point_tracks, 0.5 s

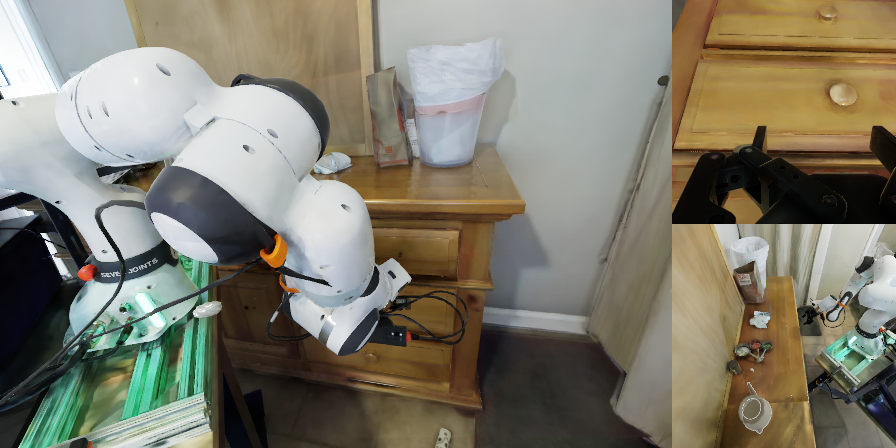R 125 219 880, 24 37 90, -96 -1 26, 88. Camera 347, -11 -88 -46
0: (376.9, 298.2, 0.772)
1: (403.0, 307.0, 0.866)
2: (362.9, 303.9, 0.894)

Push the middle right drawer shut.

0: (379.0, 299.2, 0.769)
1: (405.5, 308.0, 0.862)
2: (365.2, 305.1, 0.891)
